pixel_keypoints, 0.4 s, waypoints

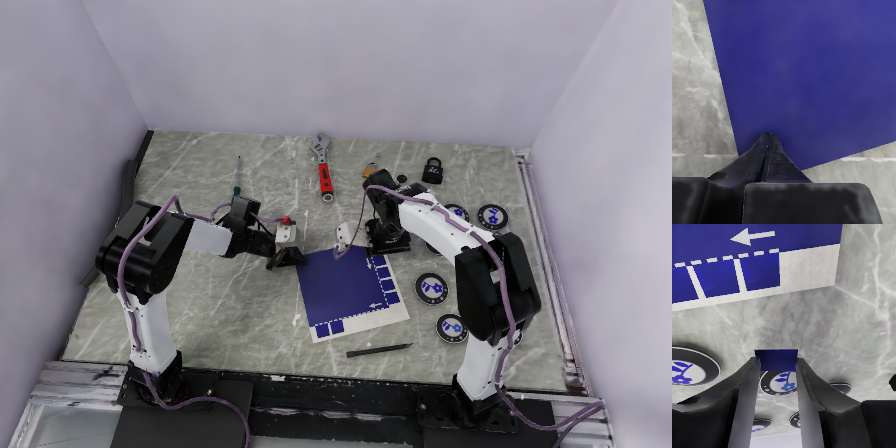R 138 49 966, -8 38 92, -18 -91 36, 28. L -82 90 1005, 91 25 33, -4 85 -53, 0. Camera 920, 1 -53 -85

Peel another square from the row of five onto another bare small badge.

R610478543599518540596507531 L417545508463568514464558515
